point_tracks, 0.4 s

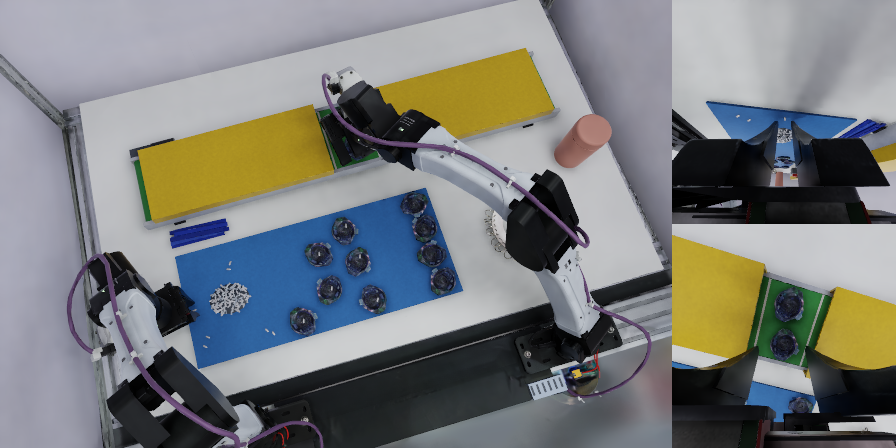R 38 -172 1071, -33 -29 90, 85 -51 15, 75. L -286 169 1023, 1 30 95, -48 -83 27, 21. Camera 1052, 0 -29 -96
0: (378.5, 148.5, 0.963)
1: (334.8, 150.4, 1.064)
2: (374.2, 127.8, 1.078)
10: (169.0, 301.5, 0.909)
11: (184.3, 302.3, 1.029)
12: (192.8, 320.6, 1.018)

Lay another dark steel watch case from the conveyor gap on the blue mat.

0: (376.1, 152.1, 0.966)
1: (335.6, 149.0, 1.070)
2: (378.0, 131.5, 1.081)
10: (169.8, 301.4, 0.913)
11: (184.5, 301.9, 1.033)
12: (193.3, 320.5, 1.022)
